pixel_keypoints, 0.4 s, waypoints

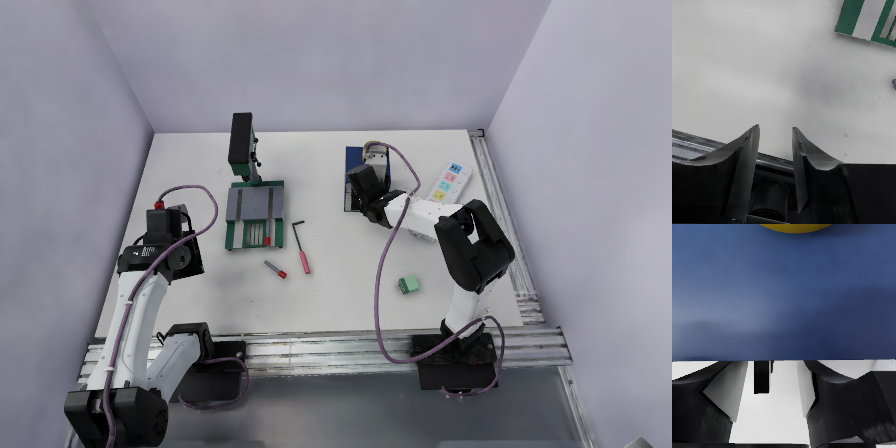R 91 -73 1052, 2 -35 94, 100 2 -2, 47. L -352 106 880, -19 3 98, 96 -21 19, 33. Camera 954, 1 -51 -86

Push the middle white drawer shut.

R533480499520459498541459498 L342568494369550494343558498
